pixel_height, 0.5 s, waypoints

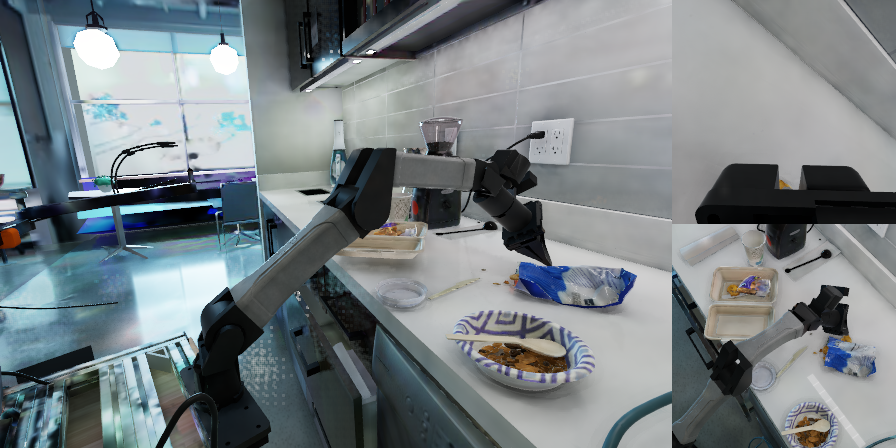R 418 252 642, 76 65 11, 54 -53 -65, 0. Camera 283, -1 23 97, 100 4 0

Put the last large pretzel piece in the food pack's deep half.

R545269016499500502500
